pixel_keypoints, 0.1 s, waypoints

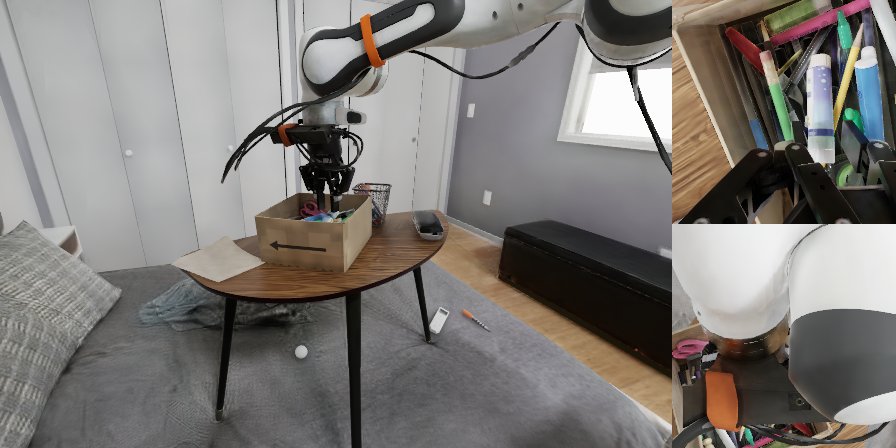R -18 -41 752, 5 96 29, -81 -14 57, 34. Camera 298, -3 -95 -30

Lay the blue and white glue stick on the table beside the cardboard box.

R489403506503486506481481509
